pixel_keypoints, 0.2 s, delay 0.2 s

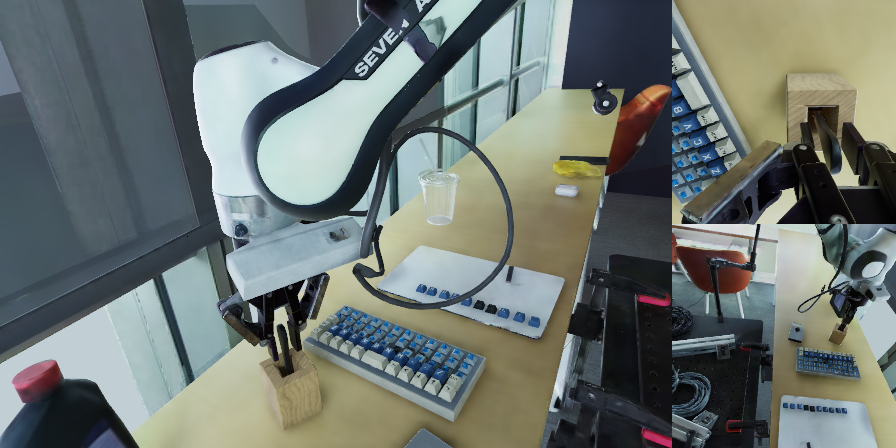R -65 152 514, 8 91 41, -86 28 -43, 28. Camera 450, -9 -91 -41

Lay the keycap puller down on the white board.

R435557500457675488442685511
